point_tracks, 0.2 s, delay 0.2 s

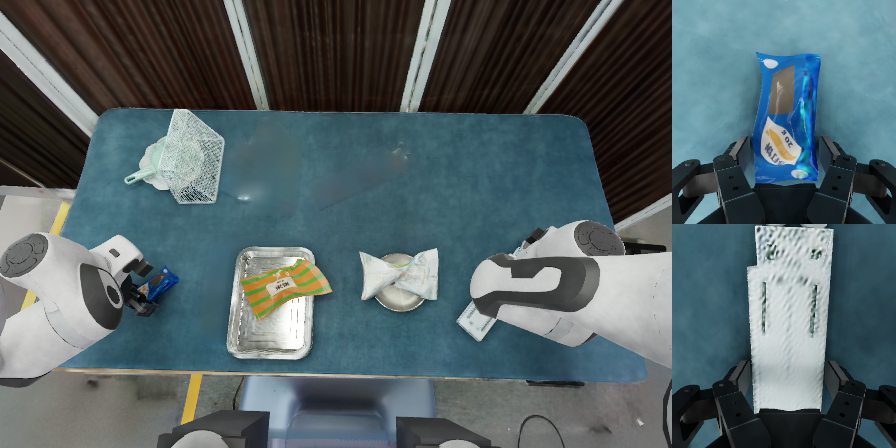R 372 145 812, 1 37 93, 74 63 -25, 66. L -434 164 811, 1 37 93, 78 57 -24, 61. Camera 831, 0 -36 -93
0: (528.0, 276.1, 0.701)
1: (486.0, 275.9, 0.823)
2: (518.7, 301.6, 0.801)
10: (110.3, 285.9, 0.699)
11: (153.8, 308.6, 0.801)
12: (130.0, 286.2, 0.820)

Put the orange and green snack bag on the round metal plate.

0: (528.2, 276.4, 0.699)
1: (482.6, 273.2, 0.825)
2: (522.7, 304.8, 0.798)
10: (110.3, 285.9, 0.699)
11: (157.4, 312.1, 0.799)
12: (126.6, 283.0, 0.823)
